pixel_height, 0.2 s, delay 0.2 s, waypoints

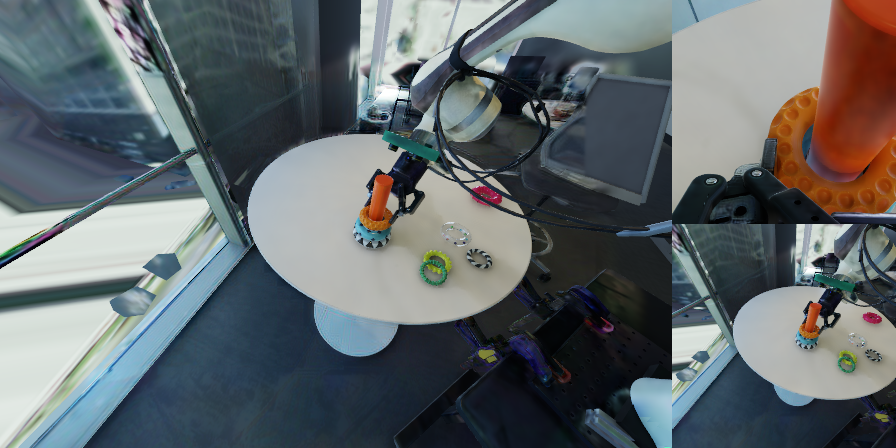R 120 388 410, -52 70 -49, -69 1 73, 77. Camera 469, 2 72 69, 100 -2 0

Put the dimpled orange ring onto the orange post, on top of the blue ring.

R378217070501500500462
